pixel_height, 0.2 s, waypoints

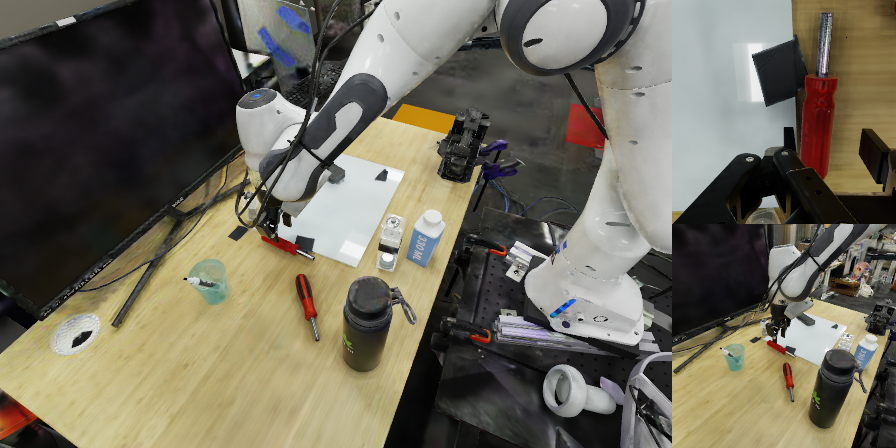R -132 648 559, 1 100 -1, -48 0 -88, 50. Camera 717, 0 74 67, 100 0 0

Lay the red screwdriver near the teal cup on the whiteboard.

R281237046500500500501
